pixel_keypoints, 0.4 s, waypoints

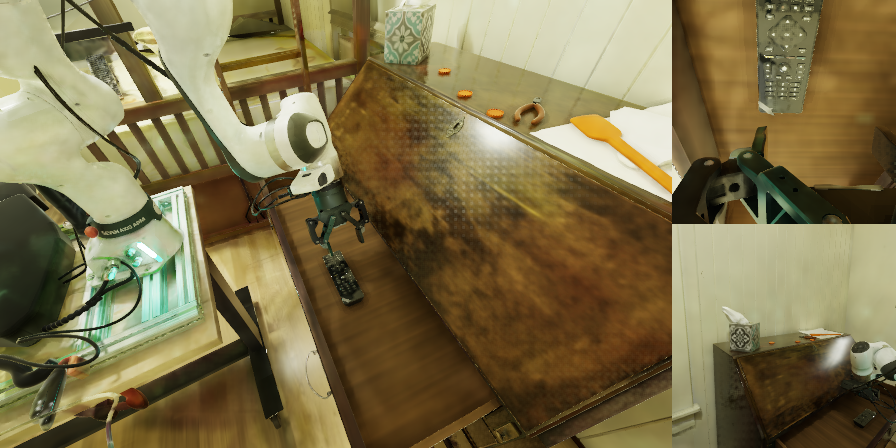R 25 57 658, 29 90 33, 90 -37 22, 78. Camera 536, -9 -69 -72

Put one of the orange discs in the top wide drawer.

R504380442516466440537435482
